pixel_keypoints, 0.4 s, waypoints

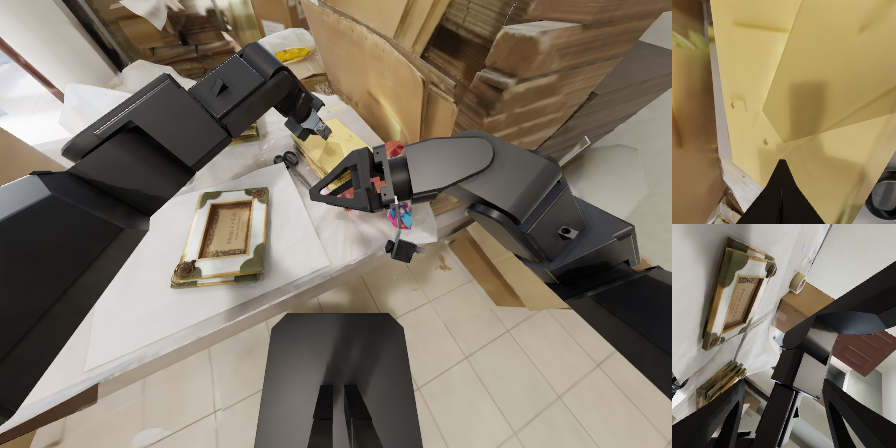R -14 -40 270, -94 17 28, -28 2 -96, 60. L -44 -261 543, 43 13 89, -66 72 22, 0. Base. Camera 438, 2 -50 -86

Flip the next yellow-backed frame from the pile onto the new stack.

R578428500498463507479452491 L478318530498365524502356524 B500500501
